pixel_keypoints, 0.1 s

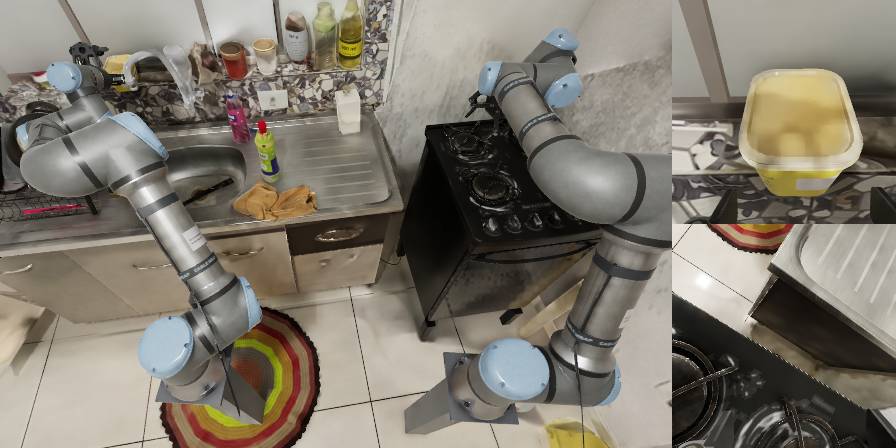R 434 -298 1125, -36 46 81, -61 -78 17, 88. L -748 -484 1234, -13 -33 94, 99 -12 10, 88. Camera 1159, 1 -56 -83

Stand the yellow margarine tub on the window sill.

R668314500 L252279440289280446254284446
